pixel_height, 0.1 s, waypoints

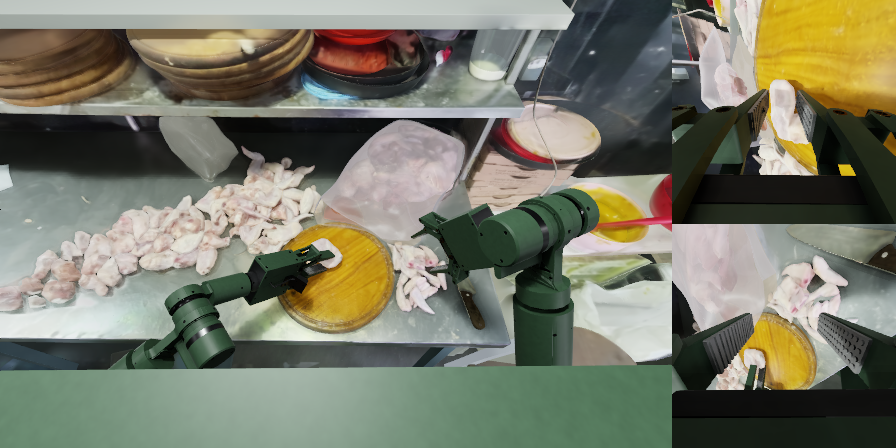R 193 605 345, -21 91 37, 46 43 -78, 74. L -31 680 363, 59 62 52, -46 79 -41, 34. Base. Head 0 55. Camera 742, 0 82 57, 100 0 0

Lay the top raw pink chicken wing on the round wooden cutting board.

R426252136500500499499 L324261063500499500502 B500500500 E500498
